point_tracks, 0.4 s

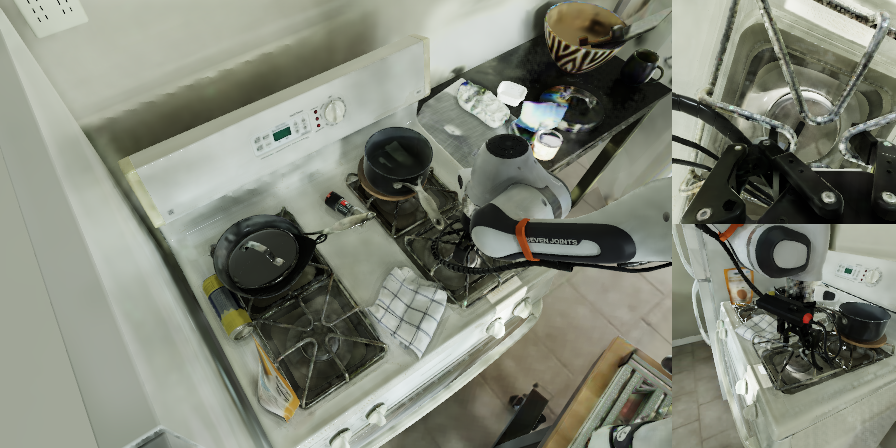R 304 59 1039, 5 56 83, -59 68 -43, 71. Camera 950, 0 -54 -84
0: (478.8, 220.2, 0.939)
1: (476.8, 236.0, 1.058)
2: (458.3, 263.7, 1.019)

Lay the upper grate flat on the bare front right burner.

0: (469.5, 219.9, 0.961)
1: (464.4, 239.8, 1.073)
2: (454.4, 255.4, 1.052)
